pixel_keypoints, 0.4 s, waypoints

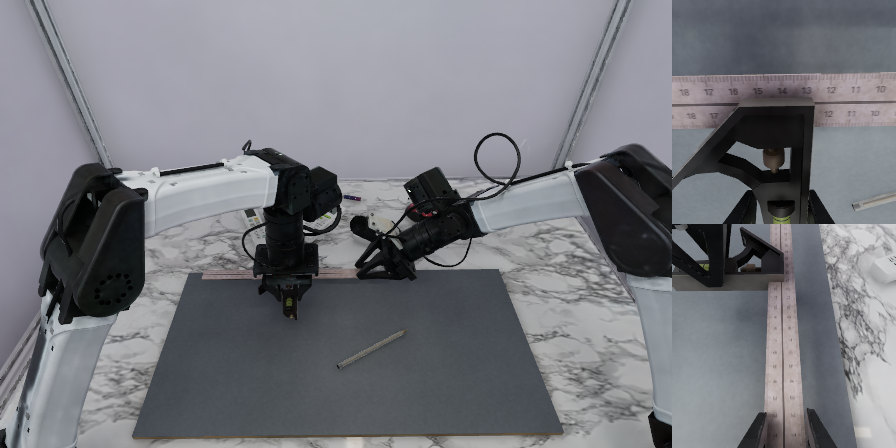R 51 85 792, -81 47 35, -3 -63 77, 23. L -81 121 738, -2 77 64, 100 -1 5, 28. Camera 656, -1 -76 -65

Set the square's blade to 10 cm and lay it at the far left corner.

R571521498516570512515559489 L451526501461602500451602503
